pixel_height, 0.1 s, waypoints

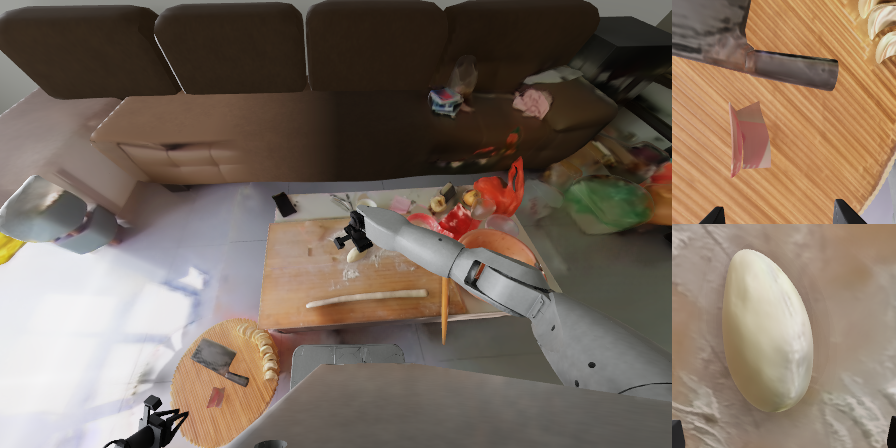R 94 829 402, 0 100 1, -46 0 89, 80. L -515 933 -179, 37 85 38, 93 -33 -16, 42. Base. Camera 1376, 0 86 52, 100 0 0

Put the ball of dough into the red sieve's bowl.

R358247520500491499502 L180414443500500499502 B500500500
